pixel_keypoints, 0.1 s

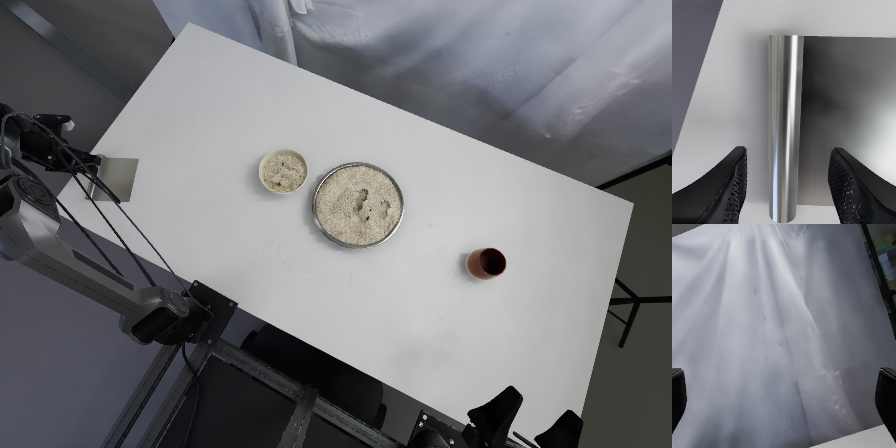R 276 250 415, 45 -88 -12, 88 42 22, 100. L -642 -139 793, -5 21 98, 100 6 4, 40. Camera 786, 0 -26 -96

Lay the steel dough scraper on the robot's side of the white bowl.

R660872500 L222398552269429543249427545
